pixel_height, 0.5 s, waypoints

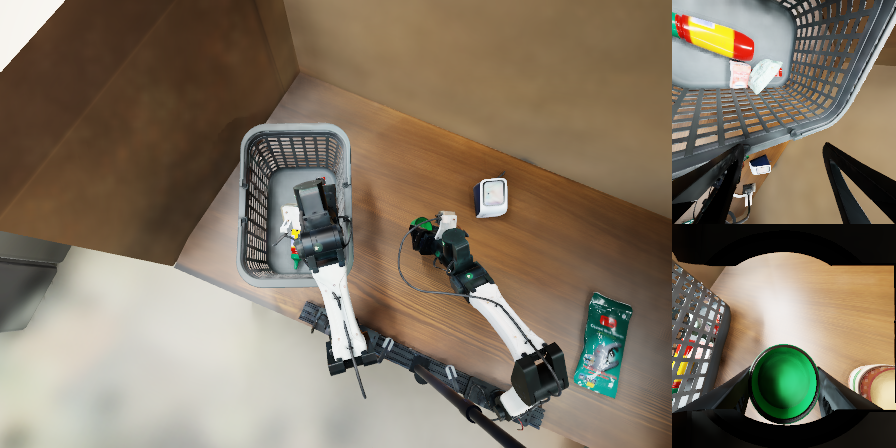R 266 1079 189, -33 68 66, 92 38 7, 68. L -17 867 213, 7 85 53, -14 -51 85, 82. Camera 1199, 0 98 19, 100 0 0

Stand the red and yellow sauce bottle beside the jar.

R417229083503501470459 L313214264471461489499
